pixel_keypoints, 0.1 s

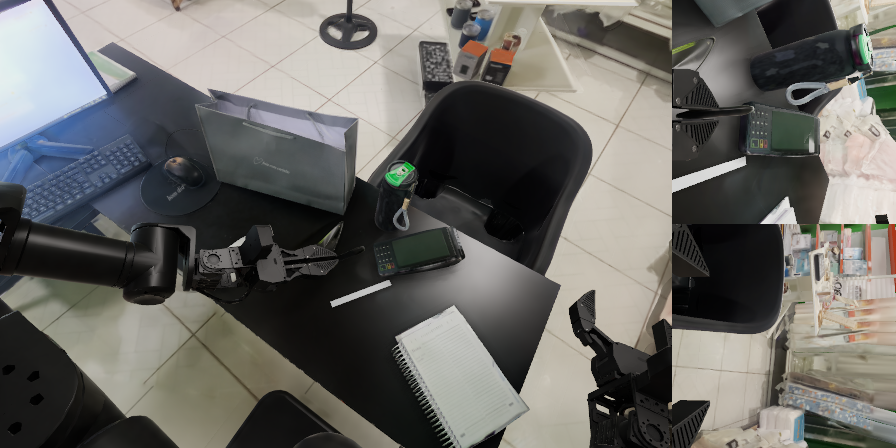R 507 137 643, 44 -61 66, 89 39 -24, 108. L -14 78 769, 82 -4 57, 31 87 -39, 9. Camera 763, 0 -51 -86

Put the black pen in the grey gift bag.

L433515487489524474488509467
